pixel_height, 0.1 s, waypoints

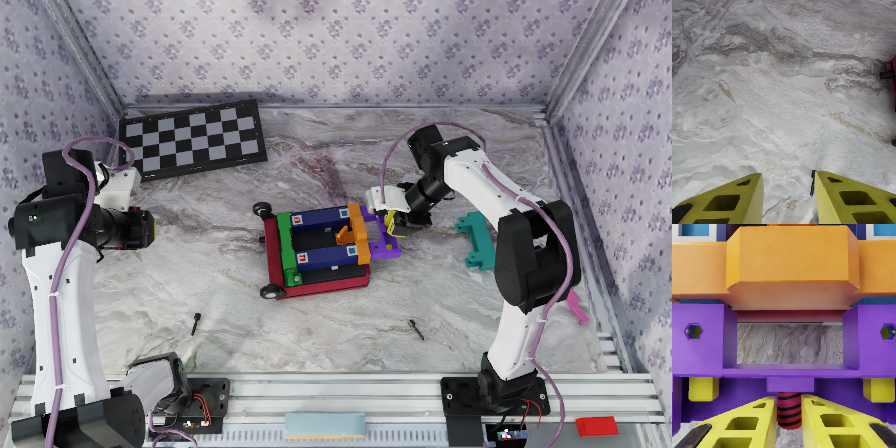R 114 850 492, -47 88 -8, -17 0 99, 12. L -343 698 395, -1 89 46, 100 -1 3, 24. Camera 953, 0 86 50, 100 0 0

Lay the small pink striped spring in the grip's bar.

R391226103499500502488 L135230256500501501501
